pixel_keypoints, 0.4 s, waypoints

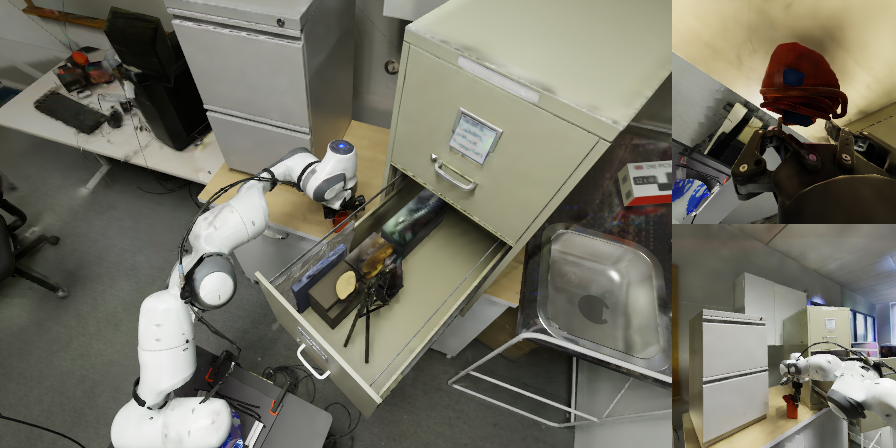R 25 -13 1251, 4 56 83, 97 -22 11, 80. Camera 1109, -1 -55 -83

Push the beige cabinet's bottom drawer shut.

R509467436501503442516497440
